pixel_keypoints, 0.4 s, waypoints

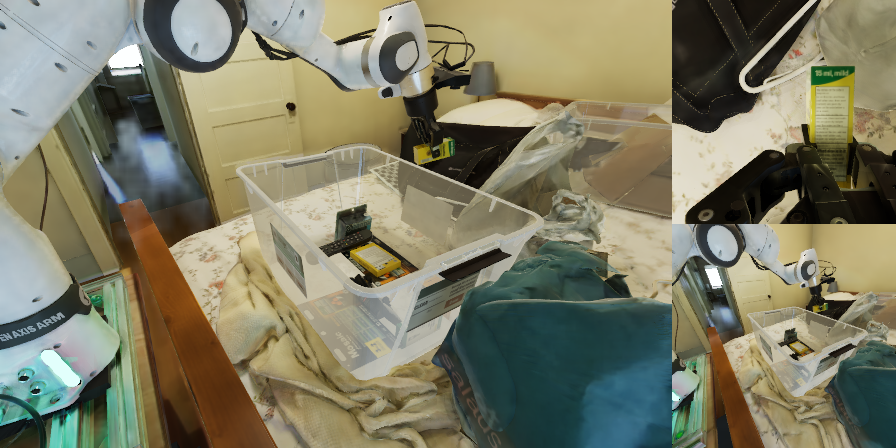R 251 -188 875, 37 74 56, 22 52 -83, 21. Camera 544, -4 -86 -50

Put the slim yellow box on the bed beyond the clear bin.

R581370561588427547591431568
